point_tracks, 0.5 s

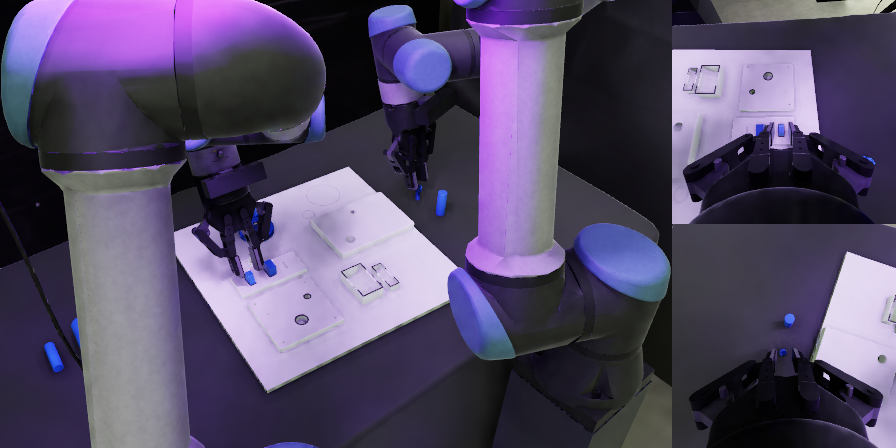R 146 -89 1301, 20 83 51, -62 51 -59, 25. L -141 60 1132, 26 93 27, -85 35 -40, 23. Camera 835, 0 -76 -65
0: (406.5, 114.9, 1.240)
1: (423.3, 169.4, 1.315)
2: (409.4, 181.2, 1.288)
10: (224.0, 190.7, 1.100)
11: (234.3, 267.4, 1.123)
12: (258.8, 257.2, 1.141)

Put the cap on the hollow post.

0: (406.5, 115.0, 1.240)
1: (423.3, 169.4, 1.315)
2: (409.4, 181.3, 1.288)
10: (222.9, 182.6, 1.089)
11: (232.6, 260.3, 1.113)
12: (258.7, 249.6, 1.131)
